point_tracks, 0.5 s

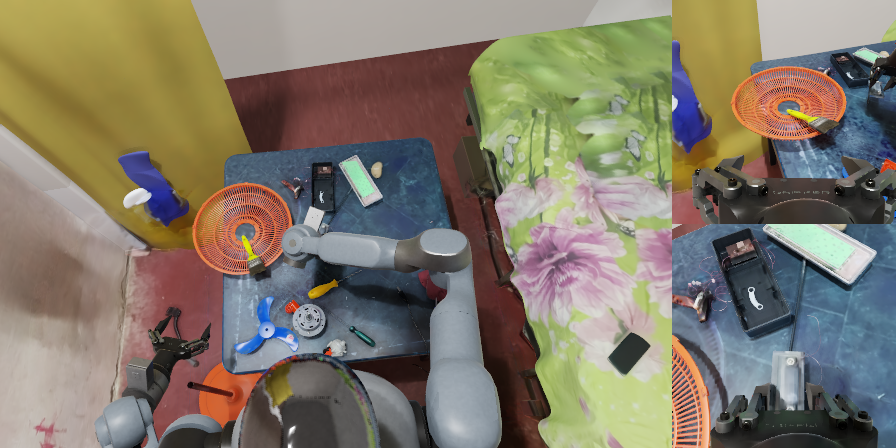R -54 32 1315, 11 -5 99, 93 35 -8, 38. L -370 244 1057, 14 -49 86, 98 17 -6, 103. Camera 1287, -2 -40 -92
0: (312.9, 237.2, 1.195)
1: (310.6, 230.9, 1.317)
2: (327.5, 237.4, 1.312)
10: (168.5, 354.8, 0.954)
11: (214.7, 323.7, 1.053)
12: (168.5, 314.6, 1.061)

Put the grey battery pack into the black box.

0: (321.4, 194.0, 1.242)
1: (318.6, 190.1, 1.359)
2: (324.7, 190.4, 1.360)
